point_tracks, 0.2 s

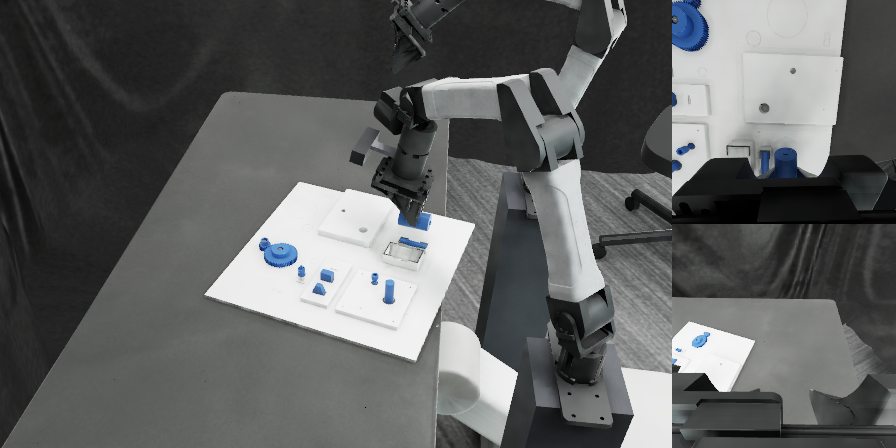R 130 -341 1440, -74 50 44, 10 -57 81, 74. L 151 -14 1299, -19 74 65, 34 -57 75, 30. Camera 829, 0 -80 -61
0: (444.6, 24.9, 1.387)
1: (397.5, 69.9, 1.402)
2: (398.5, 52.8, 1.479)
10: (433.8, 165.9, 1.221)
11: (419.3, 209.1, 1.317)
12: (412.6, 223.9, 1.280)

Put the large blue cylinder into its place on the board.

0: (444.6, 24.9, 1.387)
1: (397.5, 69.9, 1.402)
2: (398.5, 52.8, 1.478)
10: (432.6, 160.7, 1.166)
11: (413.2, 208.1, 1.254)
12: (409.9, 214.4, 1.240)
